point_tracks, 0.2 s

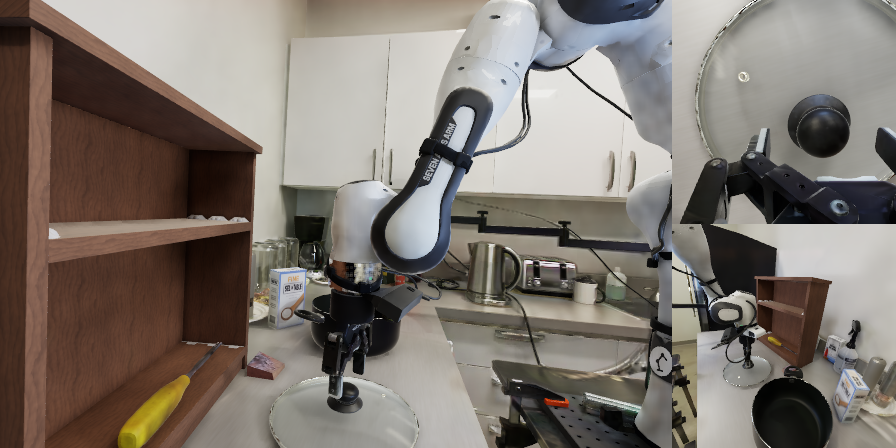R 18 273 550, -6 100 4, -46 1 -89, 87. Camera 354, 5 -100 -4
0: (350.9, 315.1, 0.545)
1: (359.5, 371.7, 0.598)
2: (331.9, 400.4, 0.502)

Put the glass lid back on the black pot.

0: (349.6, 318.5, 0.544)
1: (358.9, 375.2, 0.595)
2: (329.7, 404.0, 0.502)
